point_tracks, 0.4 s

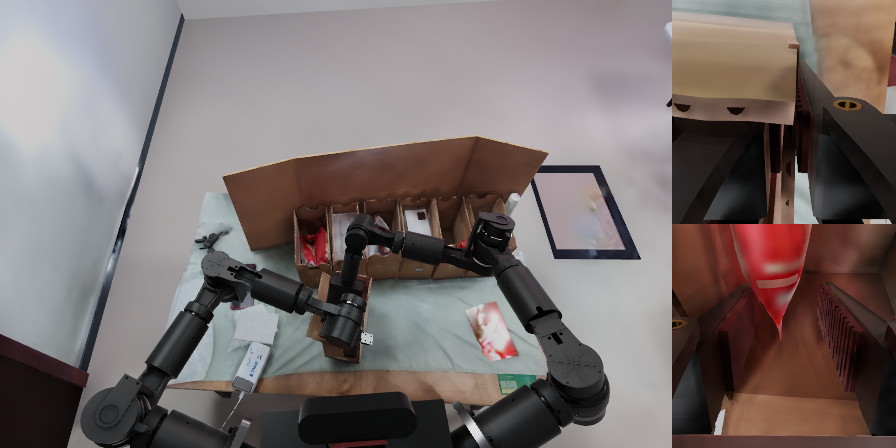R 0 338 1213, -14 83 54, 97 23 -9, 35. L 44 369 1175, 2 55 84, -13 83 -54, 5. Camera 1300, -3 -55 -84
0: (342.1, 307.9, 1.148)
1: (327.1, 334.2, 1.216)
2: (344.9, 338.8, 1.211)
10: (351.7, 337.7, 1.074)
11: (350.5, 354.9, 1.168)
12: (351.5, 346.2, 1.181)

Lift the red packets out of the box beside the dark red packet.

0: (342.5, 306.2, 1.160)
1: (327.9, 331.3, 1.231)
2: (345.7, 336.0, 1.226)
10: (352.0, 337.1, 1.073)
11: (351.1, 353.6, 1.168)
12: (351.9, 346.7, 1.178)
